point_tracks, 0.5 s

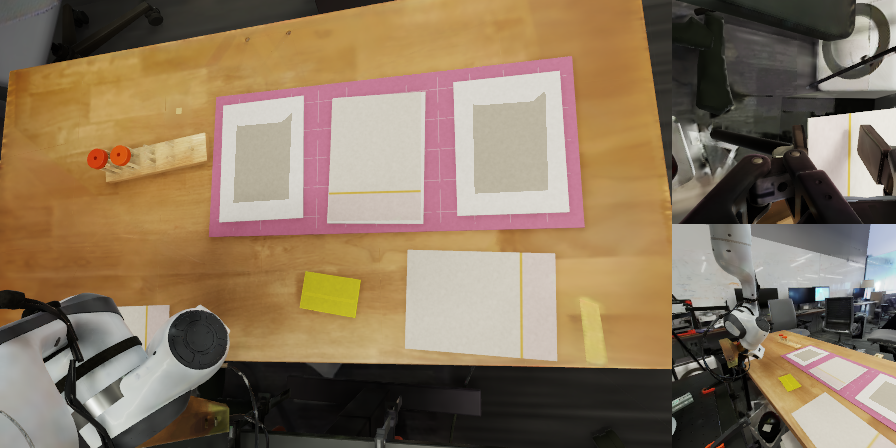R -309 272 777, -45 42 78, -88 -5 -48, 37. Camera 706, -26 -15 -95
0: (167.3, 370.7, 0.683)
1: (173.3, 380.6, 0.791)
2: (138.1, 384.7, 0.764)

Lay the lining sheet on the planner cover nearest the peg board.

0: (161.2, 372.1, 0.668)
1: (159.3, 383.1, 0.769)
2: (141.3, 385.1, 0.756)
